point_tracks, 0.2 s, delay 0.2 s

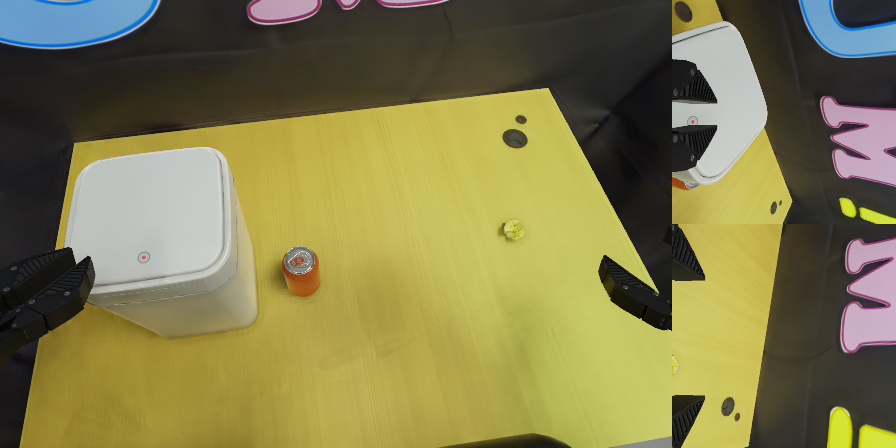R 372 24 529, -36 -53 77, 92 -36 18, 100. L -277 47 436, 34 -53 78, 92 35 -17, 21. Camera 788, 0 -47 -88
0: (729.7, 307.5, 0.437)
1: (589.5, 260.5, 0.518)
2: (663.8, 226.0, 0.540)
10: (-49.2, 356.8, 0.343)
11: (88.3, 275.5, 0.433)
12: (56.7, 261.1, 0.440)

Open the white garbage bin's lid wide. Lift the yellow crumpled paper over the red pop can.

0: (688.7, 294.2, 0.497)
1: (569.4, 259.5, 0.584)
2: (631.2, 230.7, 0.606)
10: (4.0, 303.2, 0.382)
11: (123.0, 248.7, 0.475)
12: (110.3, 240.5, 0.480)
